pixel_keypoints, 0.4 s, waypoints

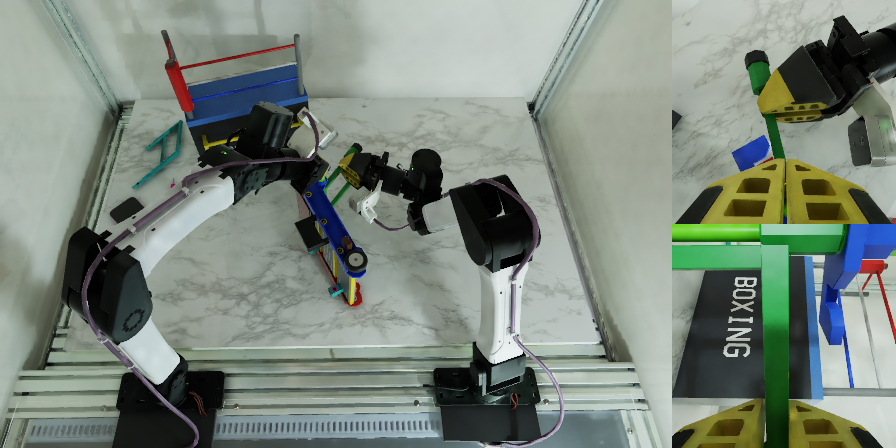R 18 -127 995, -93 -31 19, -1 -49 -87, 10. L -28 -116 897, 60 -10 80, 65 65 -40, 0. Camera 946, 1 -50 -87

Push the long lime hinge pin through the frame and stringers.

R561438501509417497509409506 L443407485488414488482405488
